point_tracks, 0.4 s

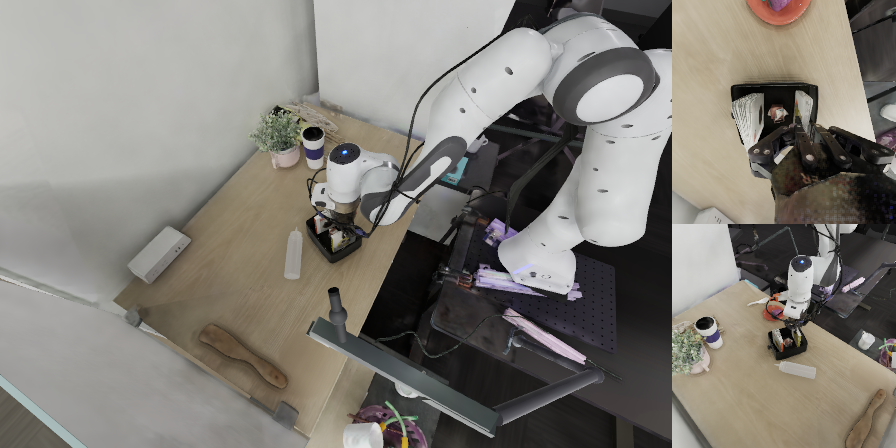R 25 29 912, 2 54 84, 56 69 -45, 14. Camera 887, 0 -53 -85
0: (343.8, 211.7, 0.811)
1: (340.5, 229.2, 0.920)
2: (346.6, 236.6, 0.904)

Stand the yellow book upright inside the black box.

0: (343.4, 212.7, 0.812)
1: (340.6, 231.3, 0.918)
2: (344.2, 235.7, 0.909)
